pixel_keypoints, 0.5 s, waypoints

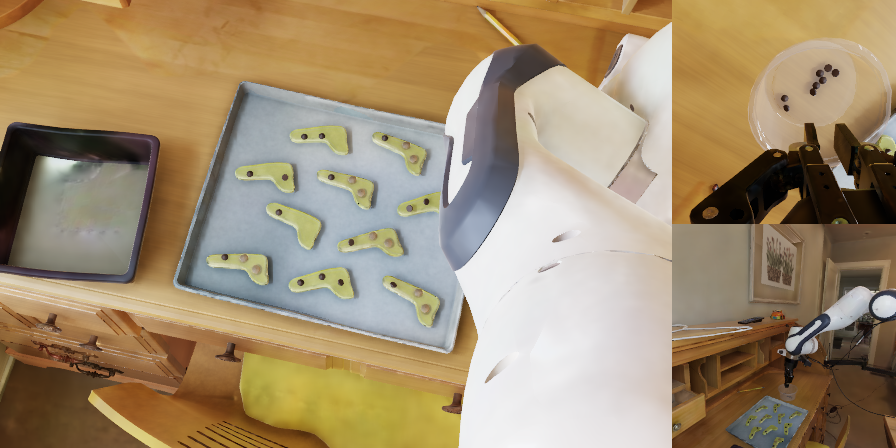R 226 -25 828, -6 24 97, -91 39 -15, 16. Camera 843, 0 -36 -93

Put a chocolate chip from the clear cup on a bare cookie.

R748448566725483557693504557
